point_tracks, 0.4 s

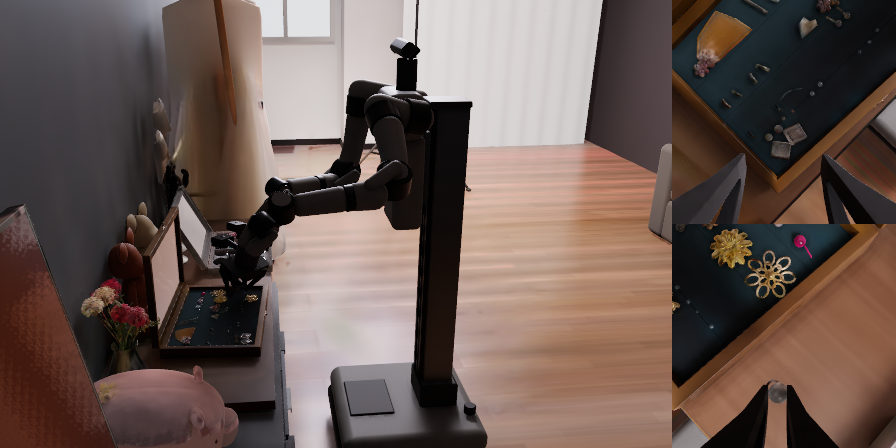R -275 119 1952, -37 92 -14, -76 -21 61, 12. L -240 161 1603, -29 78 55, 66 -26 70, 48. Base. Camera 853, 0 -94 -34
0: (259.0, 226.9, 1.969)
1: (247.2, 265.3, 1.942)
2: (240.0, 262.7, 1.962)
10: (248.2, 252.7, 1.536)
11: (248.4, 285.4, 1.627)
12: (226.9, 294.6, 1.579)
base: (0.000, 0.000, 0.000)

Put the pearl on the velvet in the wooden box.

0: (260.0, 233.5, 1.915)
1: (249.7, 273.4, 1.886)
2: (242.5, 271.3, 1.899)
10: (248.2, 252.8, 1.536)
11: (248.7, 285.3, 1.627)
12: (226.6, 294.8, 1.578)
